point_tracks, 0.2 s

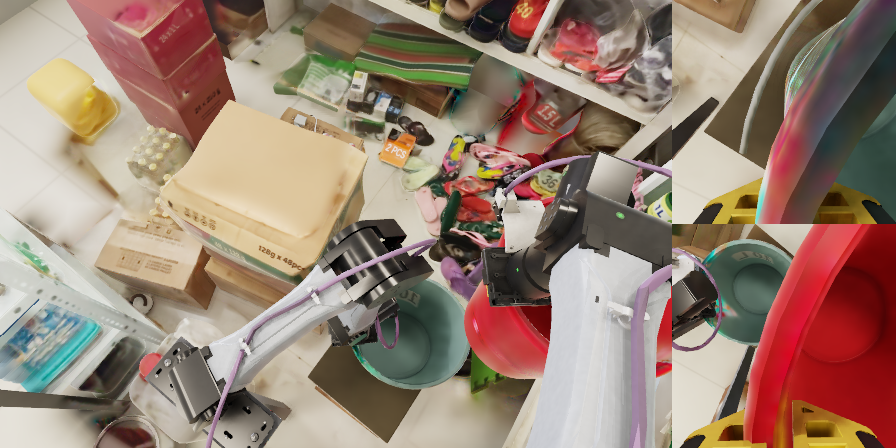R 227 81 560, 4 28 96, 100 -3 -3, 5. L 42 245 961, 10 30 95, 99 -9 -7, 4. Camera 702, 0 -42 -91
0: (544.9, 268.2, 0.445)
1: (495.8, 284.6, 0.560)
2: (514.7, 284.2, 0.559)
10: (351.1, 327.1, 0.847)
11: (359.5, 330.0, 0.960)
12: (349.1, 330.8, 0.962)

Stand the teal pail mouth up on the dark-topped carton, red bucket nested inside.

0: (545.0, 268.2, 0.444)
1: (497.7, 284.6, 0.560)
2: (512.8, 284.2, 0.559)
10: (346.2, 331.1, 0.862)
11: (352.5, 334.5, 0.975)
12: (344.0, 335.1, 0.976)
